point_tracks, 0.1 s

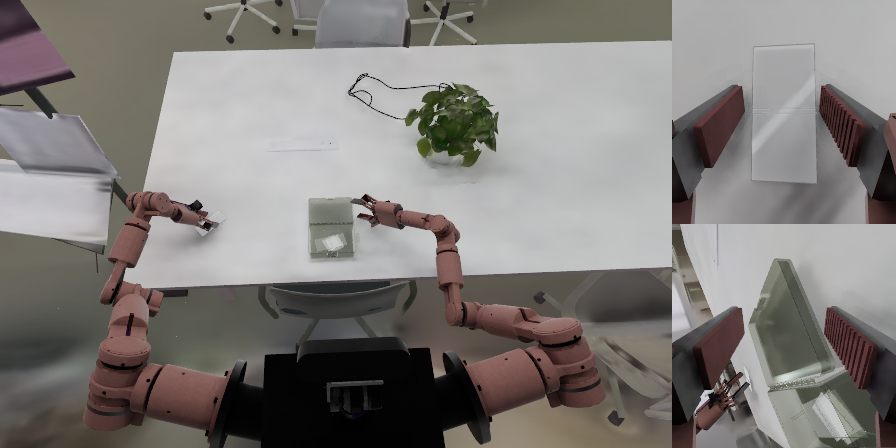R 74 -54 1379, -67 -17 72, 37 77 52, 57. L -444 -15 1402, 32 13 94, 72 61 -33, 54. Camera 1236, 1 -50 -87
0: (383.5, 213.6, 1.293)
1: (353.5, 199.6, 1.359)
2: (361.1, 217.1, 1.400)
10: (187.3, 214.4, 1.290)
11: (216.6, 226.1, 1.390)
12: (203.8, 213.4, 1.414)

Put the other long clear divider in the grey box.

10: (187.6, 214.8, 1.292)
11: (216.9, 226.7, 1.392)
12: (203.8, 213.7, 1.417)
